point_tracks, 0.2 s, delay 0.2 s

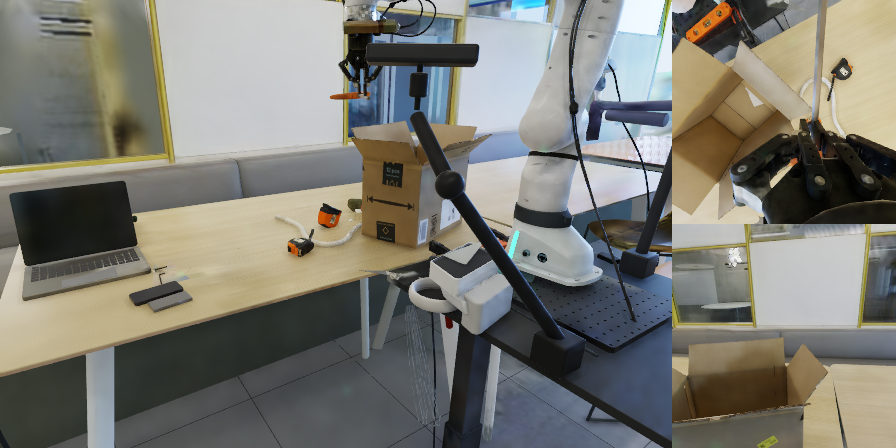R 74 -375 1186, 5 95 32, -99 7 -7, 9. Camera 496, 0 -95 -33
0: (360.8, 46.8, 1.147)
1: (367.0, 92.1, 1.187)
2: (357.0, 92.6, 1.185)

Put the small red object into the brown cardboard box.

0: (383.4, 43.7, 1.176)
1: (388.1, 88.0, 1.212)
2: (381.2, 88.5, 1.212)
